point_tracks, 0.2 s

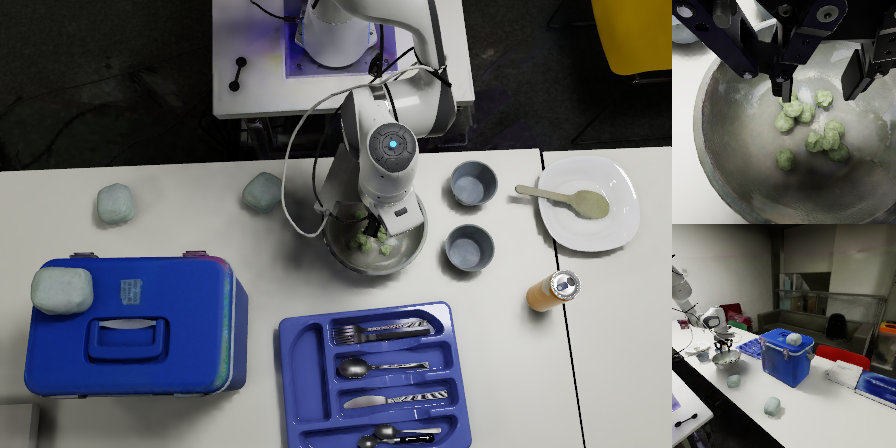R 82 -13 1180, 0 29 96, -34 90 -27, 45. Camera 1248, -1 -28 -96
0: (382.0, 197.6, 1.065)
1: (382.9, 202.9, 1.189)
2: (372.5, 232.4, 1.172)

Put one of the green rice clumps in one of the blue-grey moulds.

0: (385.8, 200.6, 1.085)
1: (386.1, 207.3, 1.207)
2: (377.2, 232.0, 1.193)
